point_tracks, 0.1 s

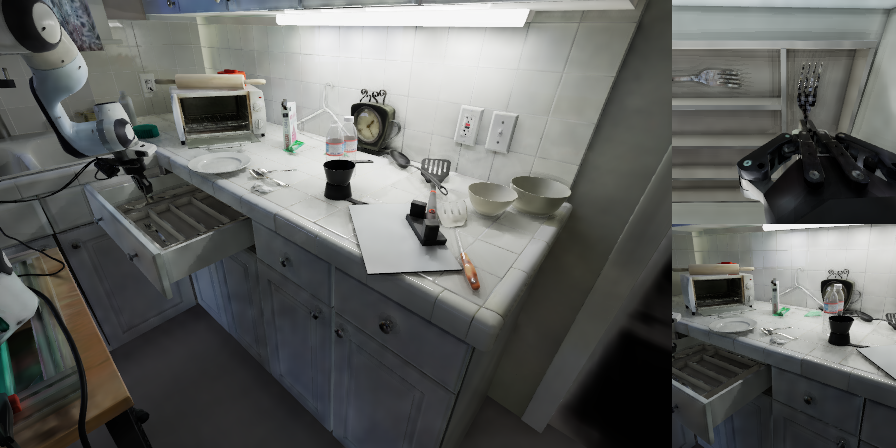R -697 -96 1225, 7 81 58, -74 -35 58, 6. Camera 419, 1 -86 -51
0: (135.8, 169.3, 1.156)
1: (151.0, 199.5, 1.218)
2: (148.2, 197.4, 1.233)

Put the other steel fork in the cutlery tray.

0: (141.7, 175.0, 1.186)
1: (156.0, 203.8, 1.251)
2: (153.9, 202.1, 1.262)
